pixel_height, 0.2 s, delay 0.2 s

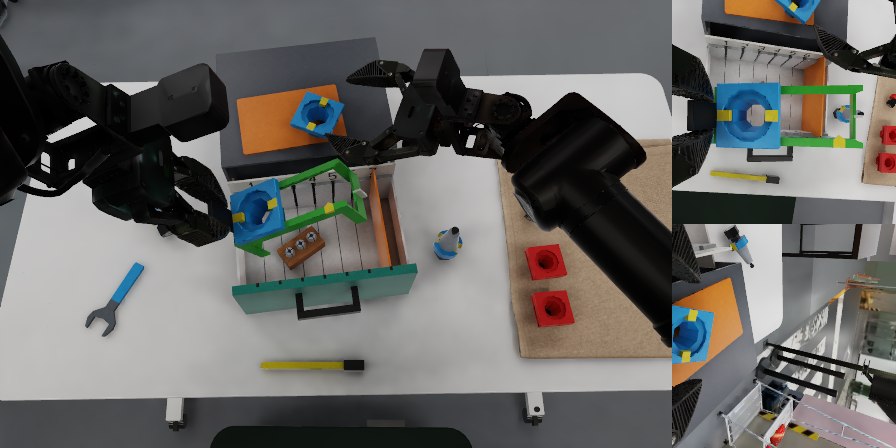R -12 629 446, -84 36 40, 35 -18 92, 84. L -141 561 248, 37 93 6, 17 0 -98, 26. Camera 850, -1 92 39, 100 1 0

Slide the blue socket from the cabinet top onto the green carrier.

R332103214485503501501 L220216289500500500474
